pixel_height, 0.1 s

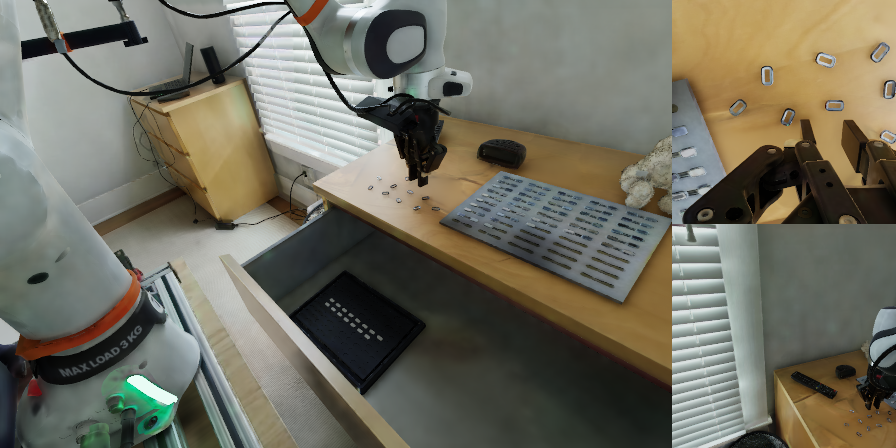R 116 367 604, 0 100 -1, -45 1 89, 27. Camera 407, -10 60 79, 99 16 0

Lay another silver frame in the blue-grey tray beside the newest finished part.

R411180034501502500501
